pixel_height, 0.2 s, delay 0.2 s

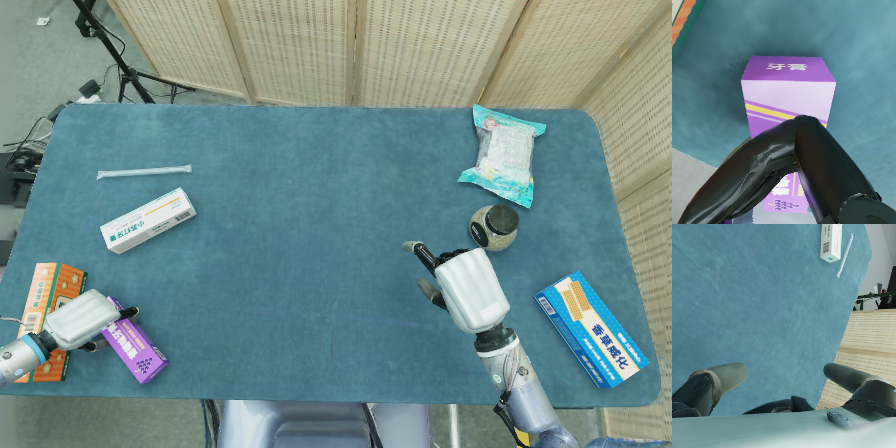R 123 591 150, -57 71 41, -41 -68 60, 61, tips -8 90 121, -24 143 137, -25 77 86, -40 78 73, -56 70 69. L -435 821 75, 22 95 -21, 70 0 71, 50, tips 8 87 120, 26 132 143, 32 71 98, 44 75 81, 57 70 67. Camera 850, 0 94 35, 100 0 0

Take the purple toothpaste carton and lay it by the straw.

R415267259500500500506t500500500i500499500 L120331029500500500535t502490509i500511500
